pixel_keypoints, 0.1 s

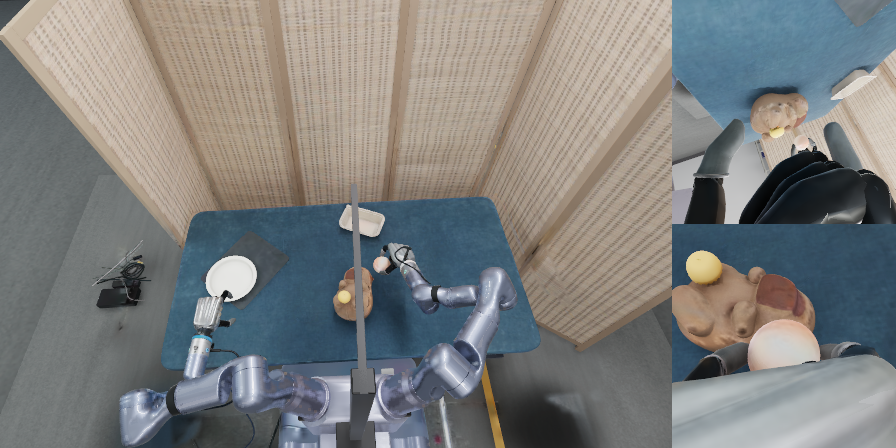R 169 146 1394, -66 42 63, 7 -80 60, 57, tips -6 87 129, -19 135 148, -23 84 86, -35 87 69, -52 89 61. L -350 281 1278, 72 3 70, -17 -96 22, 64, tips 31 89 127, 47 141 140, 41 86 80, 48 89 59, 62 90 47. Camera 1427, -3 -56 -83

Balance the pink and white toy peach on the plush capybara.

R554542498531572503530561484 L361633500394605501397647499t500500500i500499500
